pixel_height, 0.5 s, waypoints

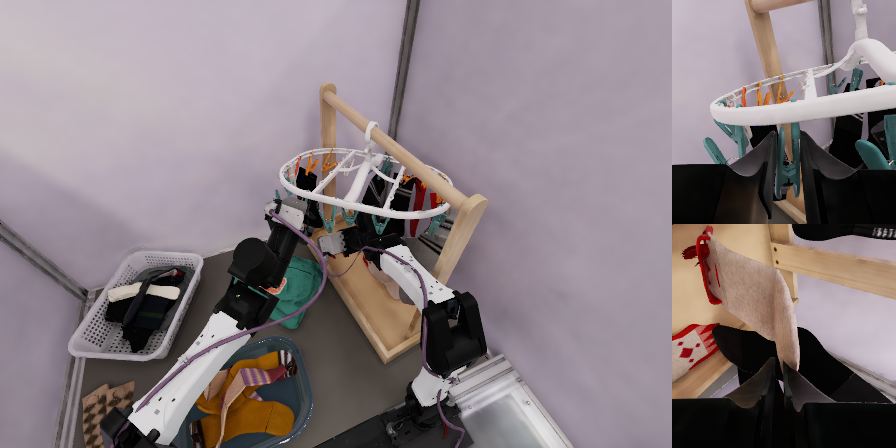R 50 704 611, -44 62 65, -20 -78 60, 4. L -73 448 477, 32 -32 89, 94 20 -27, 17. Camera 916, 0 73 68, 100 0 0

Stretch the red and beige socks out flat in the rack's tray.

R350236211483536537496 L303203468500500500495
